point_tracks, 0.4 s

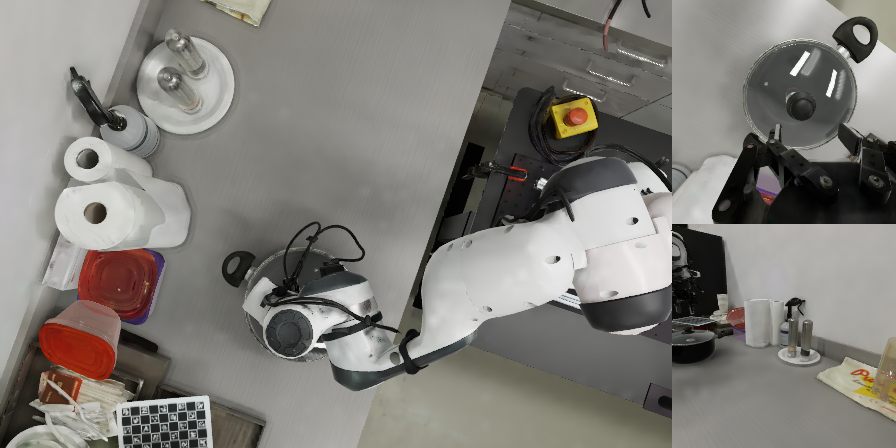R -74 167 1253, -1 3 100, 19 98 -3, 71. Camera 1487, 0 -4 -100
0: (294.9, 316.5, 1.133)
1: (293.8, 286.6, 1.254)
2: (302.5, 332.7, 1.252)

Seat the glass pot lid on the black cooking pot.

0: (302.0, 315.2, 1.120)
1: (301.0, 286.0, 1.242)
2: (310.1, 332.1, 1.238)
